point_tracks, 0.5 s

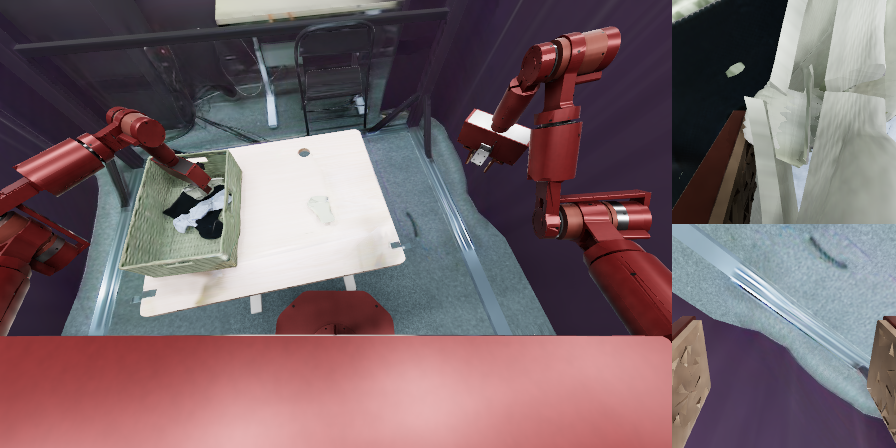R 398 -171 638, 23 33 92, -74 -56 39, 46. L -443 -121 769, 10 38 92, 89 38 -25, 19. Base. Head 0 64. Camera 701, 0 -44 -90
0: (496.4, 132.8, 0.528)
1: (490.5, 168.2, 0.625)
2: (467.4, 157.5, 0.650)
10: (178.1, 166.1, 0.658)
11: (208.6, 190.0, 0.764)
12: (200.0, 186.1, 0.773)
base: (0.000, 0.000, 0.000)
head: (0.000, 1.120)

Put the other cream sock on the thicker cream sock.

0: (496.5, 132.8, 0.528)
1: (490.4, 168.1, 0.625)
2: (467.4, 157.5, 0.650)
10: (170.2, 160.6, 0.631)
11: (200.9, 185.1, 0.738)
12: (196.3, 183.1, 0.743)
base: (0.000, 0.000, 0.001)
